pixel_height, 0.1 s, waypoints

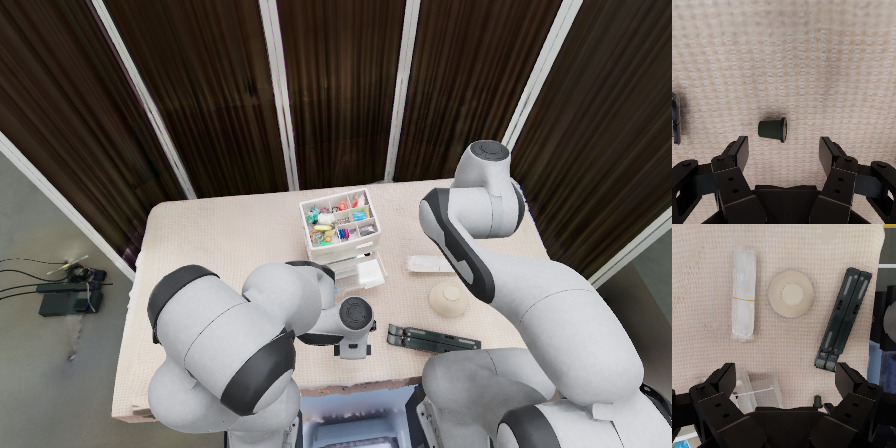R 261 860 515, -2 100 0, 6 0 -100, 85. L 10 1111 387, -3 97 24, -100 -3 -1, 62. Camera 1182, -2 83 56, 100 3 0

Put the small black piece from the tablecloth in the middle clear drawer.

L353329036498497497500
